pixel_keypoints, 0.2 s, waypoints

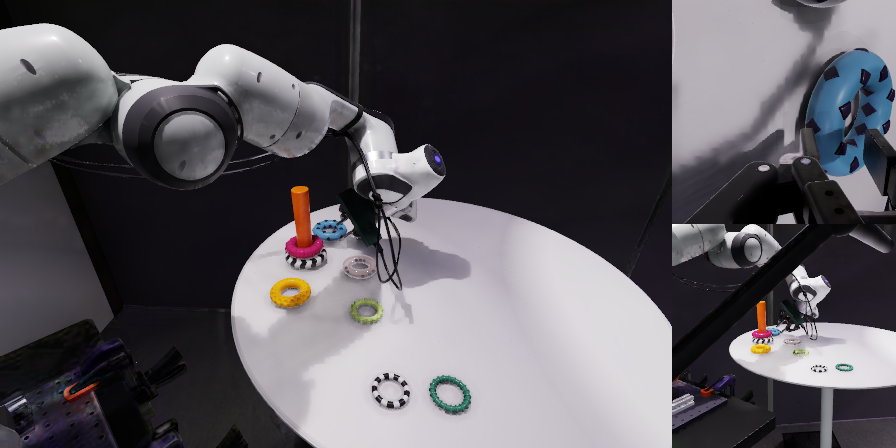R 23 12 931, -50 39 77, -51 -85 11, 33. Camera 501, -1 -88 -48

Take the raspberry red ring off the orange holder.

R537470443515511451506488451
